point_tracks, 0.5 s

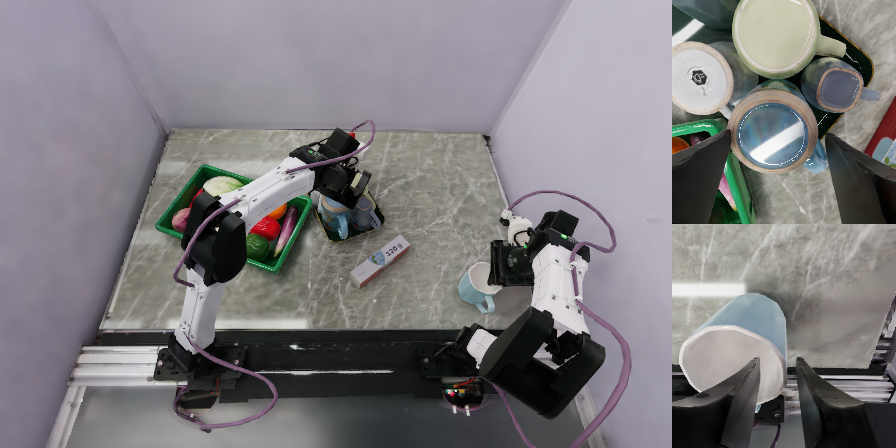R 396 134 814, -5 20 98, 100 2 5, 36. L 9 -78 901, 28 3 96, 85 46 -26, 88. Camera 863, 2 -51 -86
0: (528.1, 276.9, 0.697)
1: (486.9, 278.7, 0.813)
2: (509.1, 278.9, 0.816)
10: (325.8, 189.3, 0.786)
11: (356.7, 204.0, 0.887)
12: (322.7, 186.5, 0.916)

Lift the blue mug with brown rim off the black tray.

0: (538.6, 268.1, 0.665)
1: (494.7, 269.4, 0.782)
2: (518.2, 269.4, 0.784)
10: (325.1, 194.0, 0.802)
11: (355.5, 207.9, 0.903)
12: (322.0, 190.6, 0.931)
